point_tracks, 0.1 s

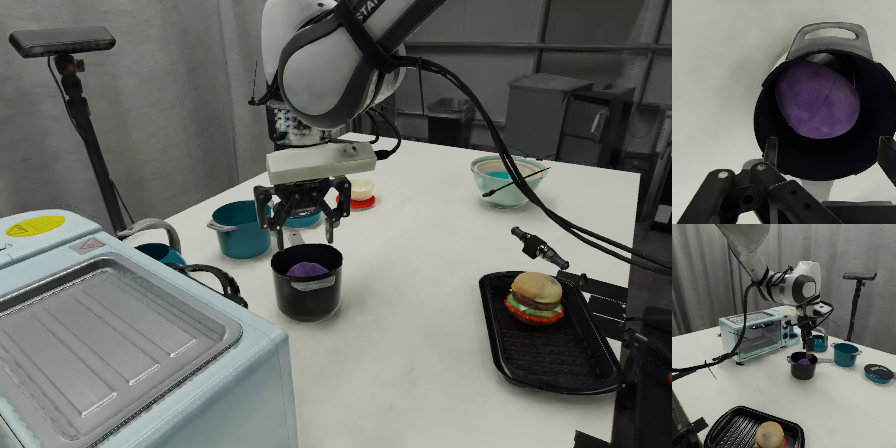R -47 29 688, 1 88 48, -96 15 -25, 73. Camera 445, -3 -89 -45
0: (301.9, 170.3, 0.631)
1: (334.4, 238.1, 0.700)
2: (276.1, 247.6, 0.677)

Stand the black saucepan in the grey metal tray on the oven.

0: (328.8, 157.6, 0.623)
1: (346.5, 230.9, 0.683)
2: (312.5, 235.5, 0.670)
